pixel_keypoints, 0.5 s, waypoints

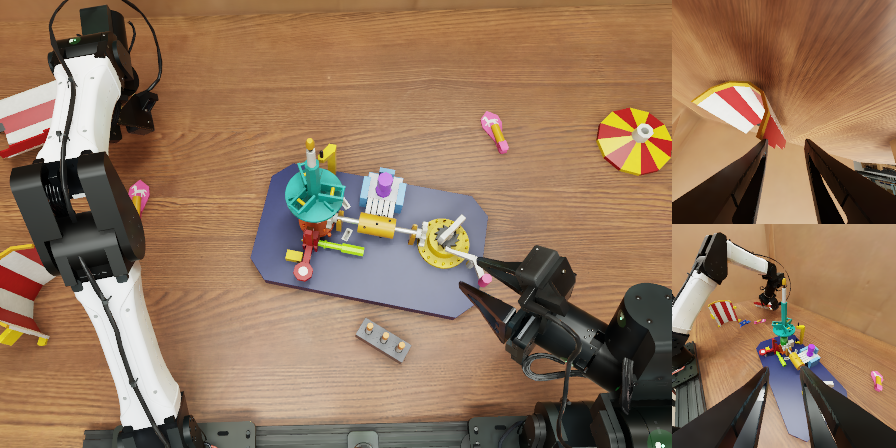R 161 61 648, -74 -47 49, 64 -73 26, 33. L -416 -148 910, -63 26 73, 26 96 -12, 39. Camera 886, 0 -33 -94

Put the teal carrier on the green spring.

R738669500626608499654553501 L272307504247378499240331499
